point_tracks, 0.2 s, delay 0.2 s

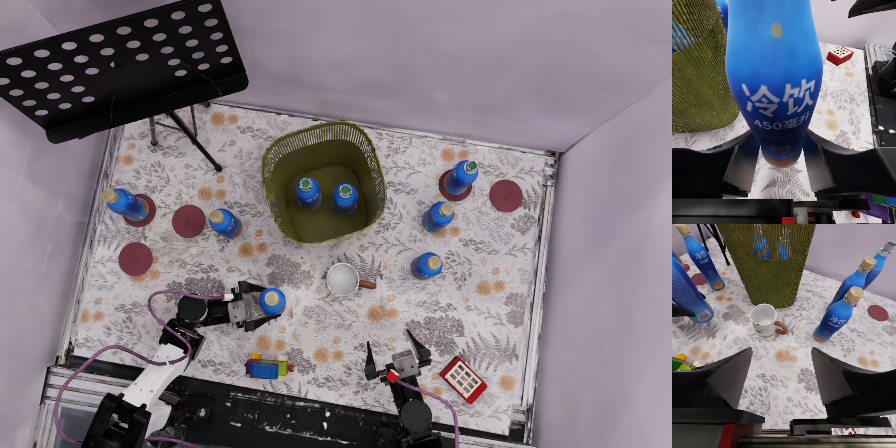R 114 248 1299, -27 -88 38, 96 -29 0, 86. L -142 181 1390, 98 -14 15, 17 97 -16, 51. Camera 1547, 0 -14 -99
0: (406.7, 395.7, 1.253)
1: (365.4, 347.2, 1.299)
2: (412.9, 332.9, 1.299)
10: (221.3, 311.8, 1.372)
11: (276.4, 318.8, 1.384)
12: (271.7, 287.7, 1.396)

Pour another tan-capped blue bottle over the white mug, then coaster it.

0: (431.9, 354.8, 1.296)
1: (406.3, 298.5, 1.331)
2: (455.4, 299.5, 1.329)
10: (174.0, 297.4, 1.364)
11: (221.0, 269.0, 1.387)
12: (212.4, 258.4, 1.387)
